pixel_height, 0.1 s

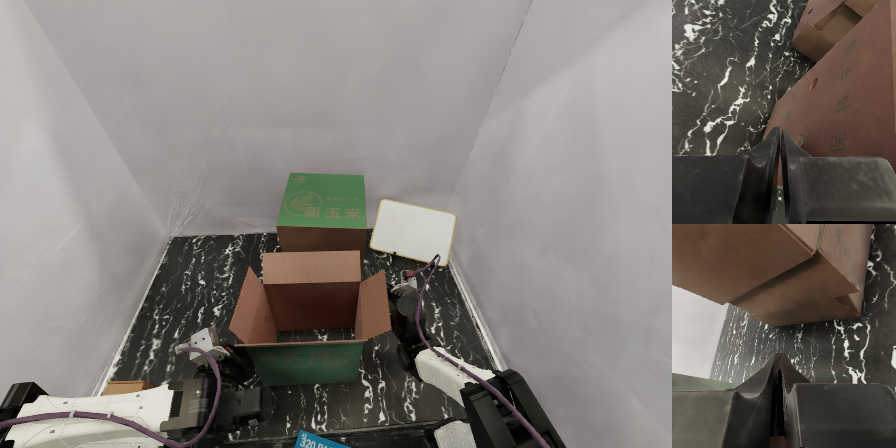R 81 706 432, -43 15 89, 63 75 18, 0. L -212 687 261, -13 33 94, 87 -41 26, 0. Camera 867, 1 71 71, 100 -1 0

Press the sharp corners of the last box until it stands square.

R359289171504496502500 L242348175501499503500
